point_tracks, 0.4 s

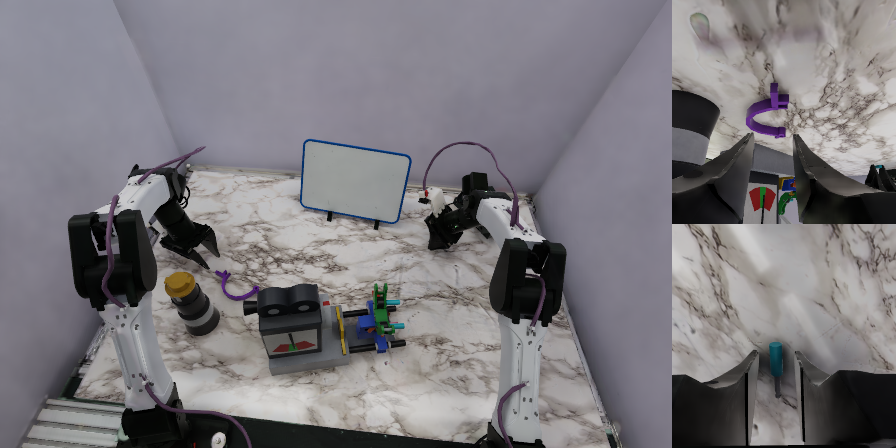R 281 47 993, -48 25 84, 61 -60 53, 33. L -320 87 874, 14 68 72, 46 -69 56, 35. Camera 810, 3 -63 -78
0: (468.0, 230.4, 0.893)
1: (430.0, 246.1, 0.979)
2: (438.4, 234.7, 1.007)
10: (187.2, 226.5, 0.787)
11: (215.7, 250.8, 0.889)
12: (201.3, 267.0, 0.858)

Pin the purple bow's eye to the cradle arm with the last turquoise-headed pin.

0: (465.8, 230.0, 0.896)
1: (428.0, 245.3, 0.983)
2: (436.7, 233.7, 1.010)
10: (187.2, 226.6, 0.787)
11: (215.5, 251.0, 0.889)
12: (201.5, 266.8, 0.859)
